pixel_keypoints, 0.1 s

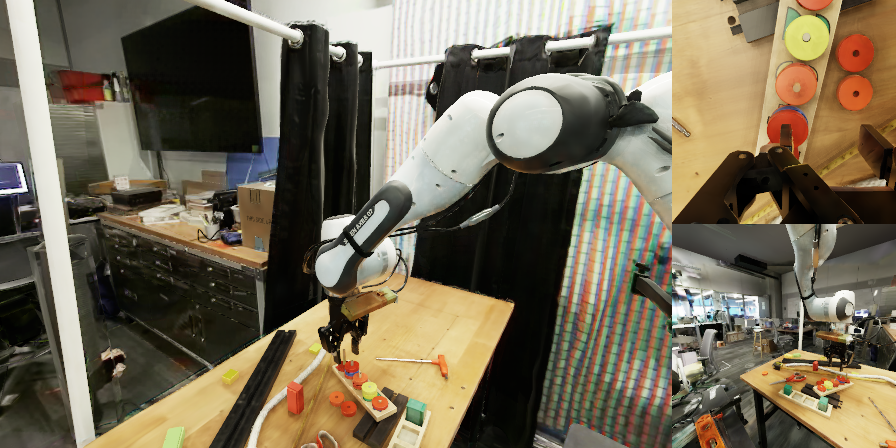R 26 320 795, 7 98 19, -79 17 -59, 48. Camera 606, -1 -97 -25

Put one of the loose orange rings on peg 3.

R506632479520695477493708489
